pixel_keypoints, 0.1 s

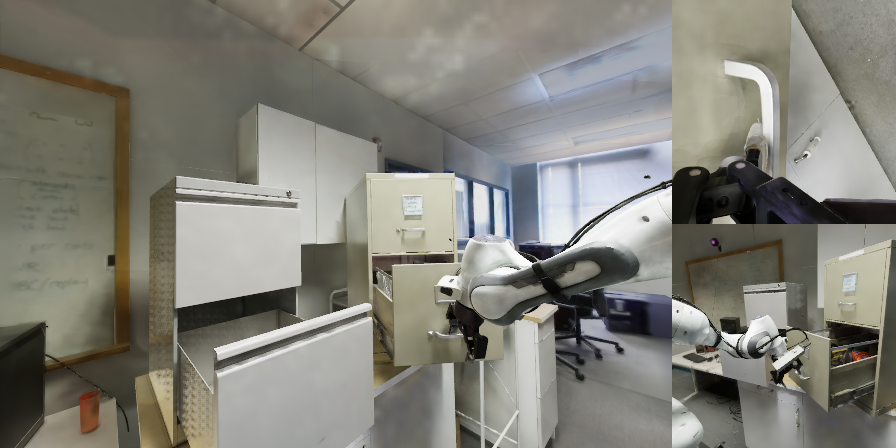R 354 364 728, -1 93 38, 9 38 -92, 89. Camera 538, -2 -100 3

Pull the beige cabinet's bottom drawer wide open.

R648662398627690409651746394
